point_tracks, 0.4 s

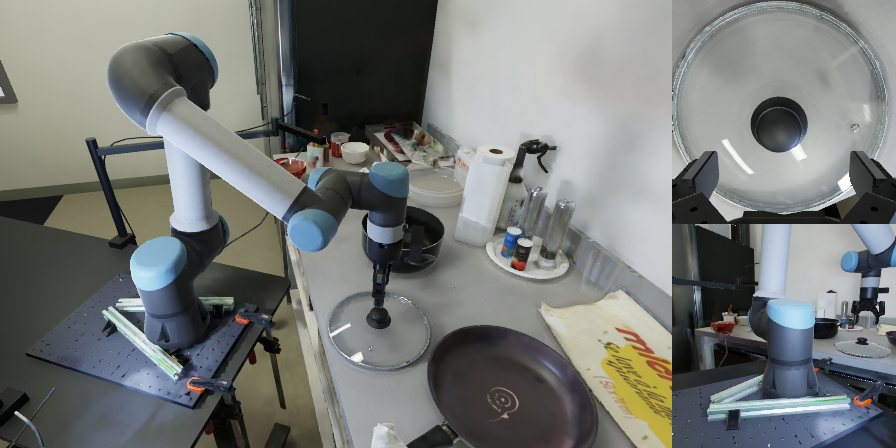R 103 151 905, 0 84 54, -23 53 -82, 85. Camera 746, 0 -84 -54
0: (384.5, 247.4, 0.840)
1: (384.2, 275.6, 0.948)
2: (378.1, 306.1, 0.862)

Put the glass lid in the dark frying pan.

0: (384.1, 259.7, 0.861)
1: (383.4, 287.8, 0.962)
2: (378.2, 314.3, 0.888)
